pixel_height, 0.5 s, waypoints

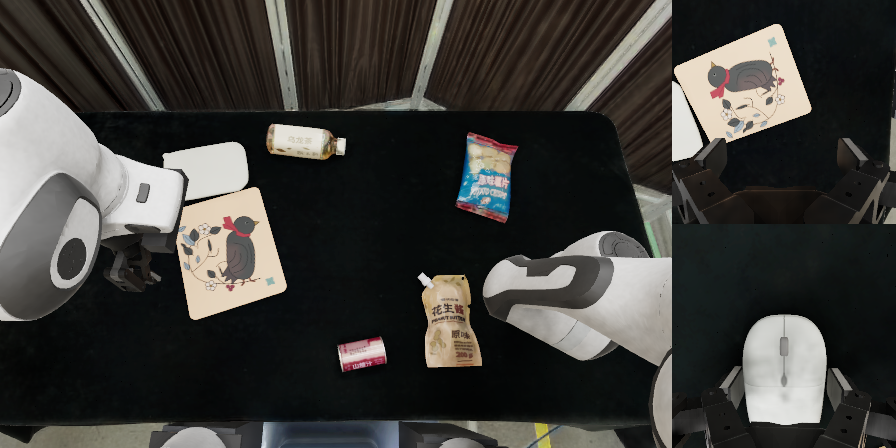R 385 840 161, 0 100 0, -62 0 -79, 64. L -254 545 183, -2 100 2, -6 2 -100, 85. Camera 857, 0 93 37, 100 0 0

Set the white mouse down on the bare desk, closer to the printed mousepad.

R523299034500500500454
